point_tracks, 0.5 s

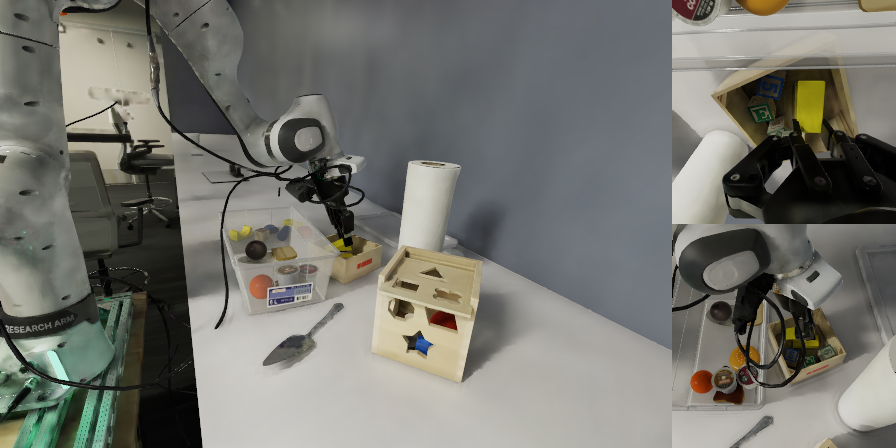R 25 38 828, 24 90 36, -35 -26 90, 29. Camera 374, 5 -94 -33
0: (334.1, 194.7, 0.785)
1: (349.5, 242.1, 0.806)
2: (342.2, 236.3, 0.849)

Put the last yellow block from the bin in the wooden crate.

0: (336.9, 201.6, 0.791)
1: (350.7, 246.3, 0.825)
2: (347.8, 243.7, 0.844)
